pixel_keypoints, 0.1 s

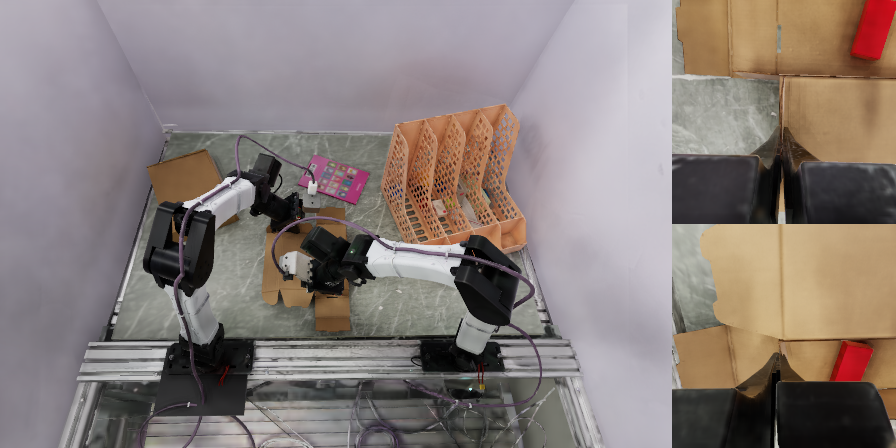R -35 170 934, -50 45 74, -1 -86 51, 0. L -105 15 1005, 65 39 66, 3 85 -53, 1. Camera 943, 4 -52 -85

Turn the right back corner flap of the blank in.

R511569506488602504487591505 L428482500462511502462505498
